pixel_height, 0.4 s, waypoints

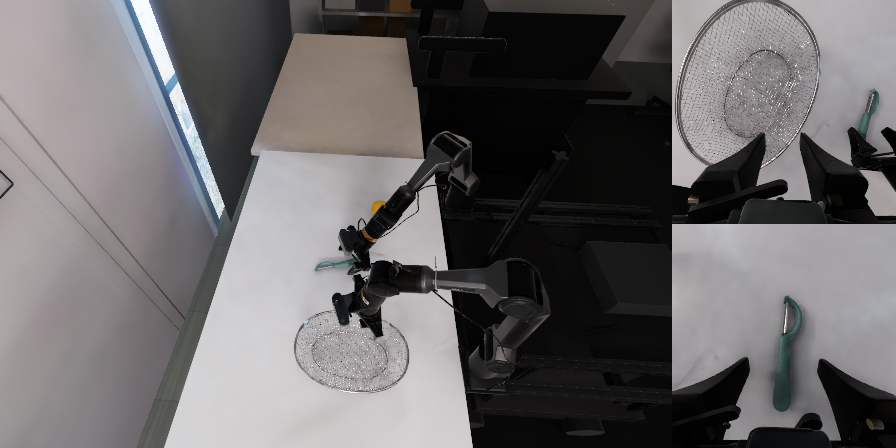R 39 968 618, -50 86 -11, -30 -6 95, 89. L 69 865 378, -14 99 5, -29 -9 95, 45. Camera 1001, 0 78 62, 100 0 0

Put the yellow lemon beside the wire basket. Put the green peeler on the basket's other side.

R359233088501495492503 L355290112501500496501
